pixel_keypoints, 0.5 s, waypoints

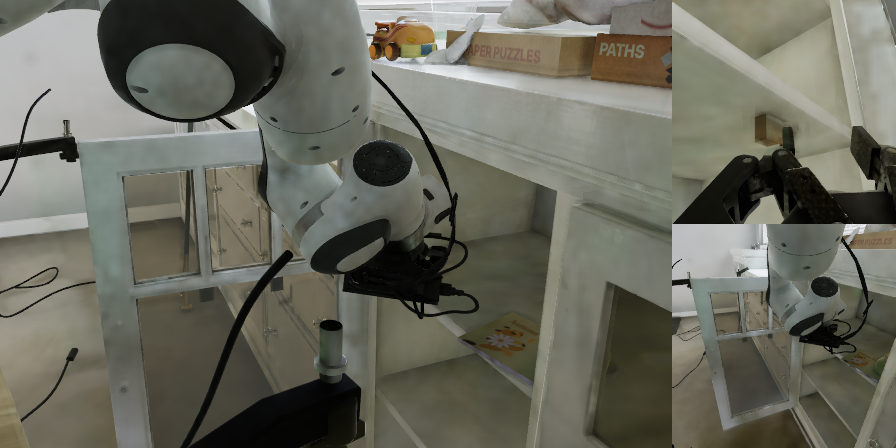R 114 80 1023, 18 45 87, -96 -10 24, 47. Camera 470, 0 -94 -33

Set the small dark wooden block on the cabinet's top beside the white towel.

R593523519617562522575557521
